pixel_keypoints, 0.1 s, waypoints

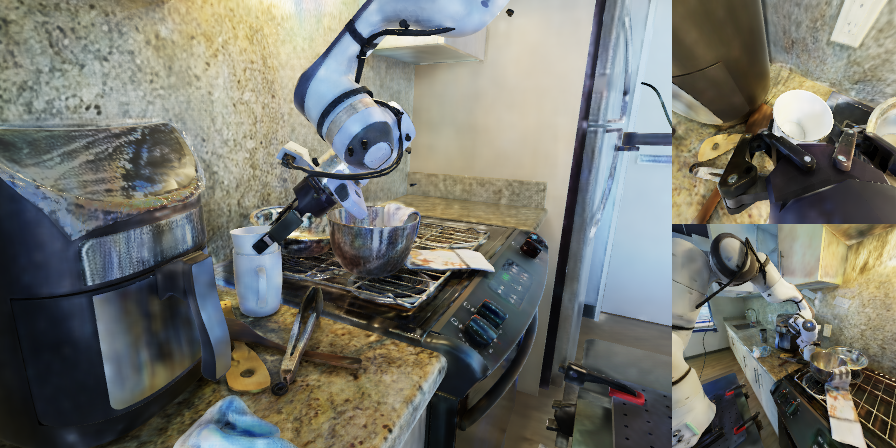R -143 35 768, -76 63 17, 0 -25 97, 85. Camera 335, 0 -97 -25

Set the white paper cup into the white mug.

R488458497436533496444508496
